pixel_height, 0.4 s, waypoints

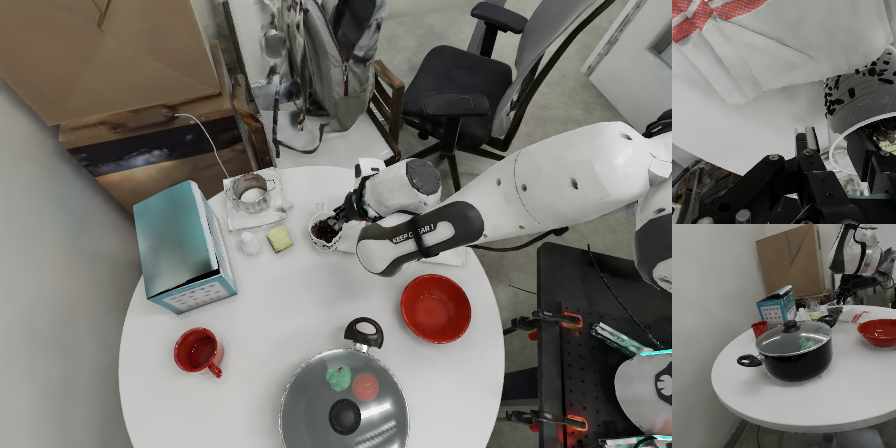R -1 806 438, -44 86 24, -55 -5 -83, 29. Camera 888, 0 89 46, 100 0 0

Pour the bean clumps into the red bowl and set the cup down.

R334216084500499500499
